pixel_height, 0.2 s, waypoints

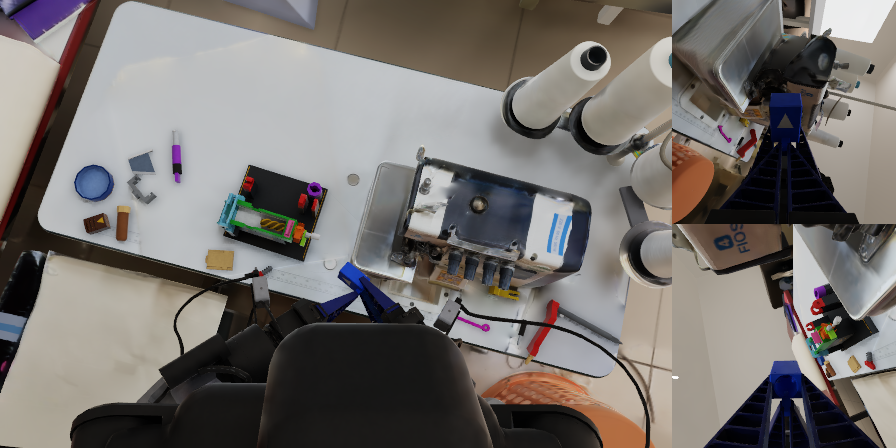R 45 960 74, -53 19 83, -13 95 -30, 29. L 26 951 56, 78 29 56, 13 -94 31, 7. Camera 1159, 0 98 18, 100 0 0

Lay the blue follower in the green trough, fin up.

R364285199500500500513 L352296208500500500493
